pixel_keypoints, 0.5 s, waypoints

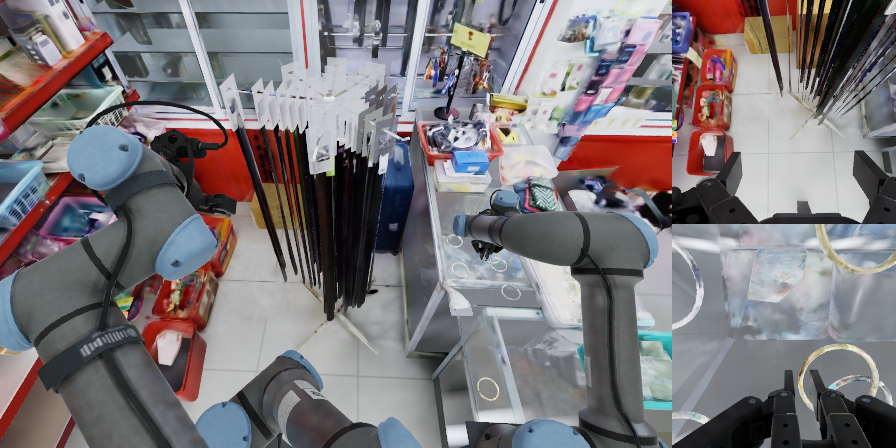R 601 130 1334, 7 70 71, 100 -1 -8, 15. L -267 -27 682, 1 16 99, 100 5 -1, 87. Camera 1142, -1 -63 -78

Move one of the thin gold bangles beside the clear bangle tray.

R655518500645548500650547501
